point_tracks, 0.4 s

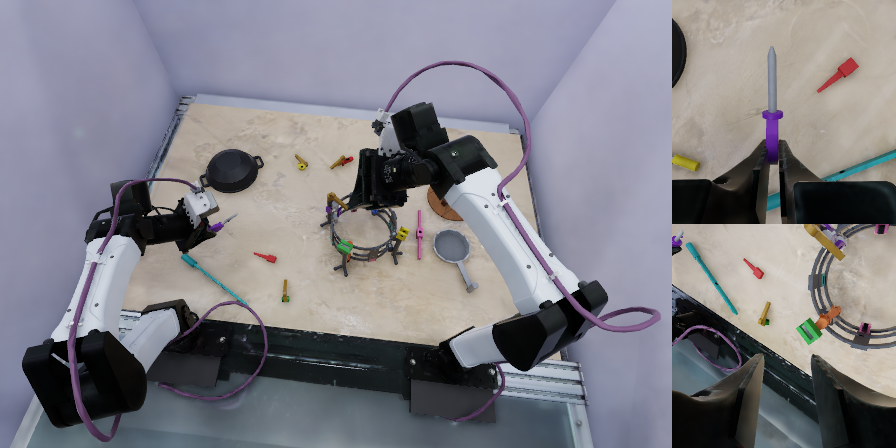R 51 -44 701, -54 7 84, 84 2 54, 38. L -291 16 823, 61 -12 78, 53 80 -29, 8. Camera 864, 2 -47 -88
0: (403.7, 193.4, 0.601)
1: (349.4, 201.0, 0.686)
2: (372.9, 202.6, 0.717)
10: (160.0, 238.3, 0.729)
11: (214.0, 235.5, 0.819)
12: (208.9, 226.0, 0.827)

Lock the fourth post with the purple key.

0: (349.4, 177.4, 0.640)
1: (294.1, 185.7, 0.700)
2: (315.6, 193.6, 0.742)
10: (203.5, 212.6, 0.728)
11: (262.4, 215.5, 0.769)
12: (261.4, 207.1, 0.776)
